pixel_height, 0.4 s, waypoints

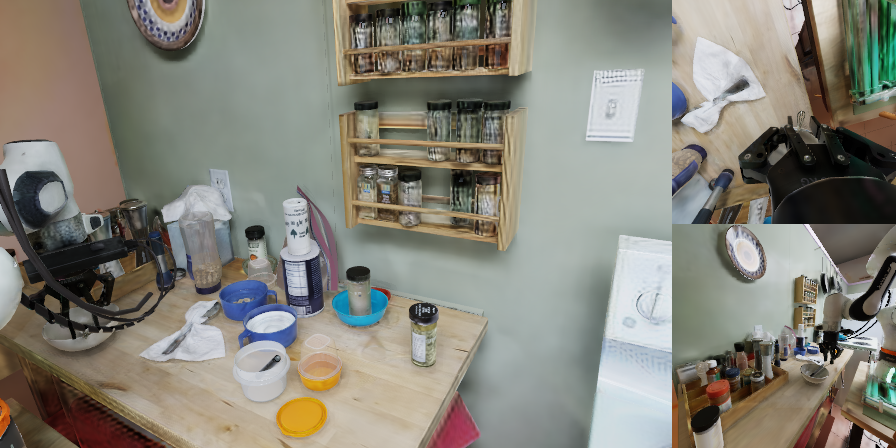R -498 444 721, -1 100 -1, -79 -1 -61, 32. Camera 528, -2 35 94, 100 7 0

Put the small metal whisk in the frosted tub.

R089336066501503499501
